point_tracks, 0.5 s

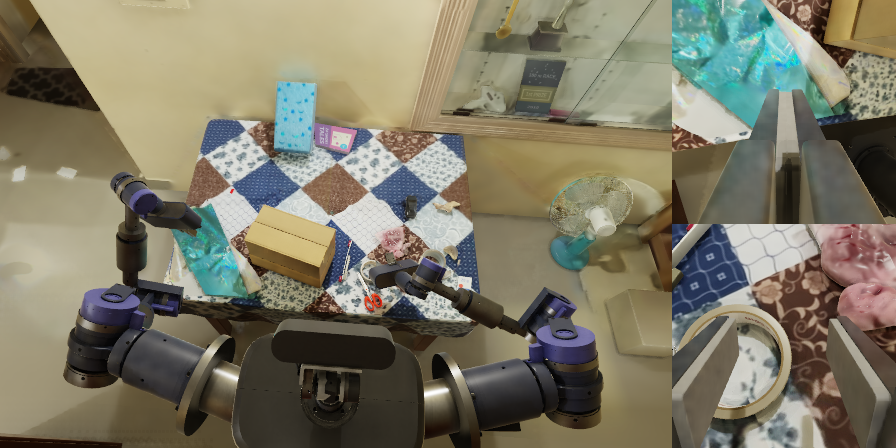R 166 134 1422, -18 -17 97, 97 -21 14, 39. L -435 26 1249, 21 39 90, 97 6 -25, 0. Camera 1391, 2 -49 -87
0: (395.2, 272.6, 1.306)
1: (376.0, 264.6, 1.418)
2: (392.1, 260.8, 1.427)
10: (169.9, 216.5, 1.142)
11: (195.4, 232.8, 1.247)
12: (189.7, 232.4, 1.252)

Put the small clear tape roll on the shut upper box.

0: (394.6, 273.8, 1.320)
1: (375.4, 265.7, 1.432)
2: (391.5, 262.1, 1.440)
10: (169.9, 216.5, 1.142)
11: (195.5, 232.8, 1.247)
12: (189.7, 232.3, 1.252)
